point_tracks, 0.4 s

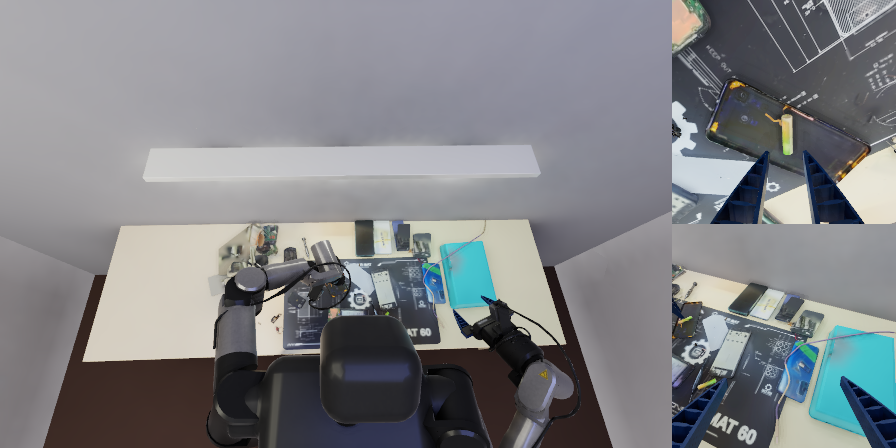R 418 256 994, -34 -44 83, 92 -36 18, 101. L -20 206 1253, 2 35 94, -86 -47 20, 29. Camera 1272, 2 -42 -91
0: (499.3, 333.8, 0.894)
1: (453.5, 313.9, 0.983)
2: (486.0, 298.2, 1.005)
10: (329.7, 270.0, 1.141)
11: (325.7, 273.3, 1.258)
12: (336.3, 279.6, 1.248)

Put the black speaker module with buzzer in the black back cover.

10: (312.8, 274.2, 1.144)
11: (310.2, 275.8, 1.263)
12: (320.4, 282.8, 1.254)
